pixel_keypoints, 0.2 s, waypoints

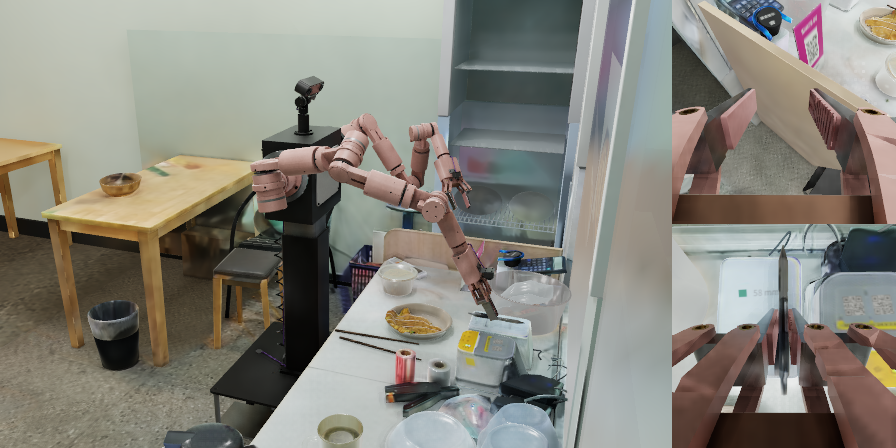R 407 232 1631, 46 88 14, -35 33 -88, 9. L 449 -67 2245, 24 89 -40, -94 11 -32, 49. Base. Camera 912, 0 -94 -34

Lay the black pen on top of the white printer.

R635580500656637498654642502 L614430500615474499634471501 B500500500
